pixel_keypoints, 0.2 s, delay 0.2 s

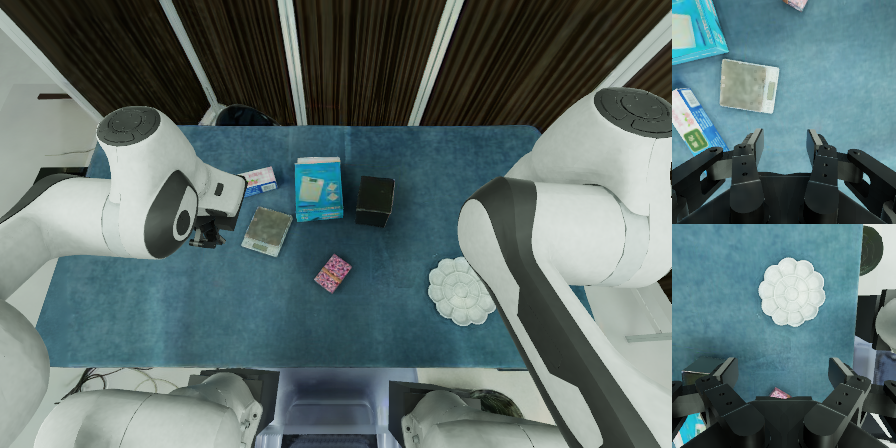R 256 28 586, 0 38 92, -4 92 -38, 85. L -235 8 683, 0 37 93, -16 92 -37, 42. Camera 870, 0 -38 -92

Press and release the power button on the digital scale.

L374475613391515606394503583
